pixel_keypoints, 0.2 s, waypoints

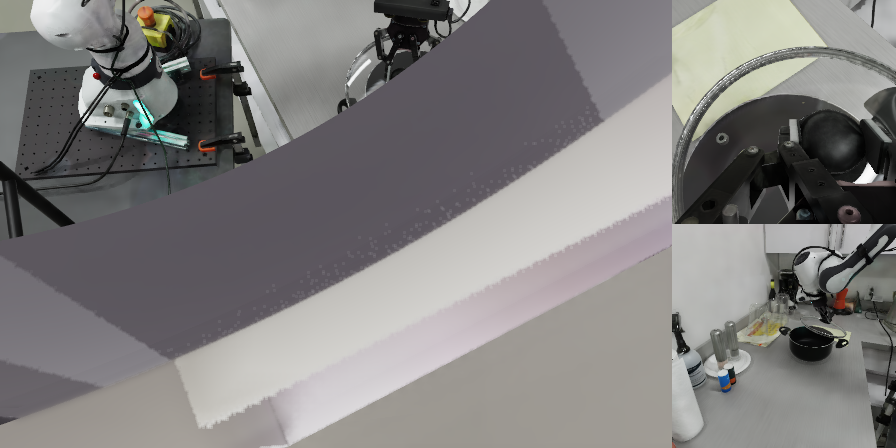R 135 -299 1090, -8 83 55, -96 -21 18, 46. Camera 1100, 0 -38 -92

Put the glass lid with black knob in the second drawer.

R562208480555298492543292489
